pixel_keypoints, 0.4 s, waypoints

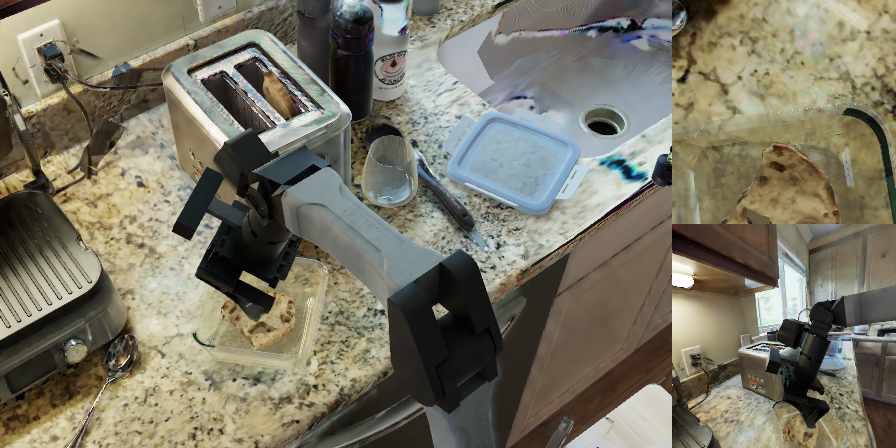R -91 89 1151, -38 50 78, 30 -73 61, 74. Camera 1025, 0 -64 -77

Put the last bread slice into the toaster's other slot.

R427548540386648539411571534
